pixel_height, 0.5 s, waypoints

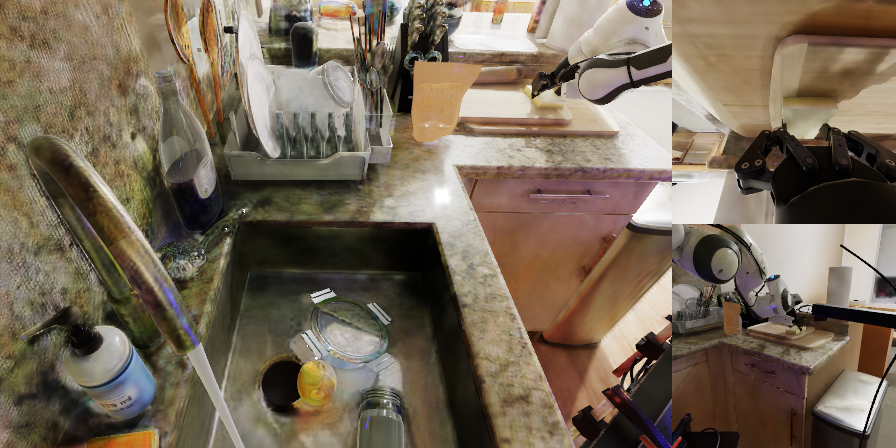R 614 437 1046, -1 80 60, -100 0 -2, 60. Camera 489, 1 67 74, 100 -2 0

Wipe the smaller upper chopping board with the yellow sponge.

R527097045500500500460
